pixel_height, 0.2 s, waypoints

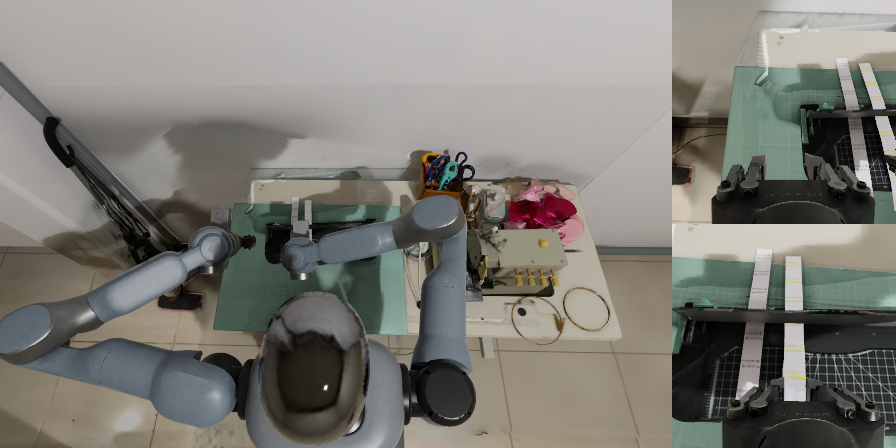R -116 1129 475, -2 90 44, 100 0 5, 22. L -298 1025 459, 1 89 45, 100 0 -2, 43. Camera 1157, -2 89 45, 100 2 0

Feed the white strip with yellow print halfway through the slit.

R308245028500500501478 L246240132500500500501
